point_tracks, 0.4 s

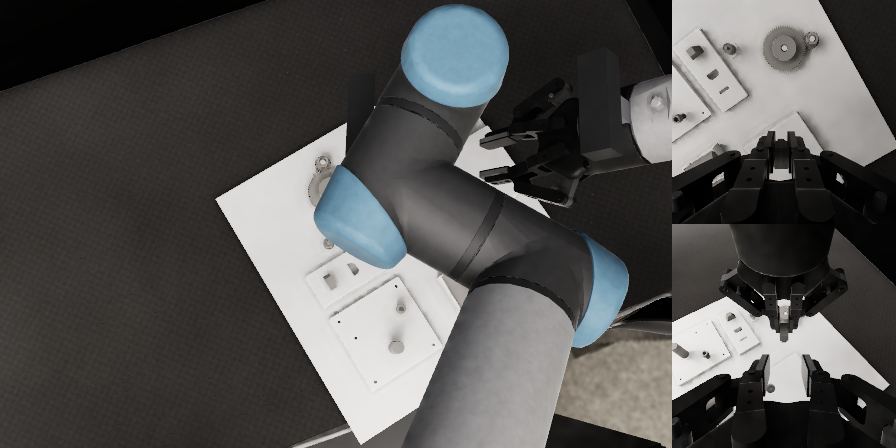R 178 -73 668, -67 12 73, 5 -98 21, 30. L 88 -64 722, 0 20 98, 5 -98 20, 11. Camera 833, 0 -21 -98
0: (607.1, 132.2, 0.581)
1: (498.0, 179.2, 0.663)
2: (497.9, 136.1, 0.673)
10: (424.5, 134.4, 0.604)
11: (410.6, 157.1, 0.725)
12: (409.9, 182.4, 0.718)

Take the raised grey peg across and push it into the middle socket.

0: (749.5, 101.0, 0.495)
1: (603.9, 159.4, 0.577)
2: (601.9, 110.1, 0.587)
10: (424.4, 134.2, 0.604)
11: (410.4, 161.5, 0.724)
12: (410.0, 177.8, 0.720)
